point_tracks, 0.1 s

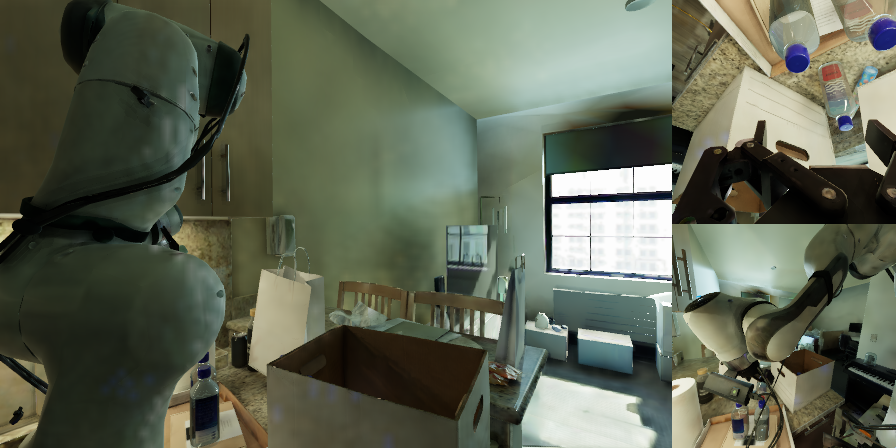R -321 254 807, 52 85 6, -10 -1 100, 88. Camera 547, -1 -100 0
0: (177.1, 286.6, 0.800)
1: (196.9, 335.8, 0.754)
2: (210.1, 321.5, 0.861)

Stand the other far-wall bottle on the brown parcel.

0: (176.8, 286.7, 0.795)
1: (195.2, 336.6, 0.745)
2: (209.6, 322.9, 0.853)
